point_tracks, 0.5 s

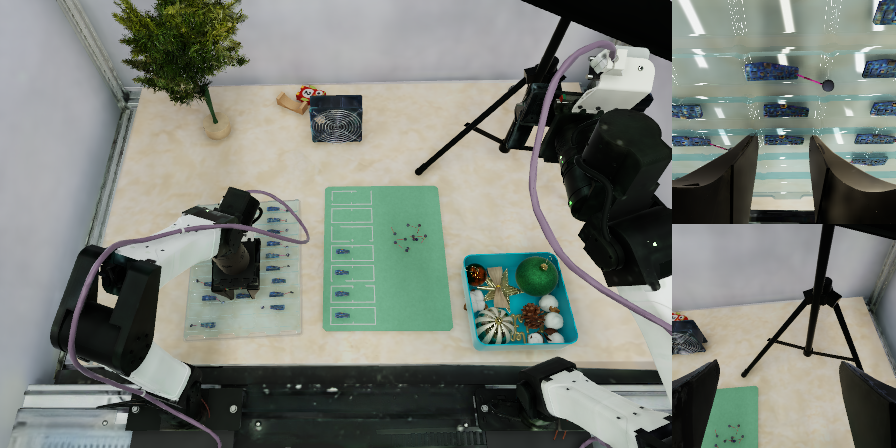R 295 -153 689, 7 -81 58, 100 8 -2, 86. L -185 131 1011, 2 37 93, 100 -5 0, 40. Camera 959, -2 -49 -87
0: (572.4, 177.9, 0.620)
1: (515.6, 107.3, 0.690)
2: (595.0, 113.0, 0.688)
10: (229.0, 273.5, 0.899)
11: (257.2, 289.9, 1.011)
12: (227.0, 291.3, 1.011)

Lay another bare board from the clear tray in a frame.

0: (572.6, 177.9, 0.620)
1: (515.7, 107.3, 0.690)
2: (595.1, 113.0, 0.688)
10: (228.8, 273.0, 0.897)
11: (252.1, 289.8, 1.009)
12: (231.7, 290.7, 1.009)
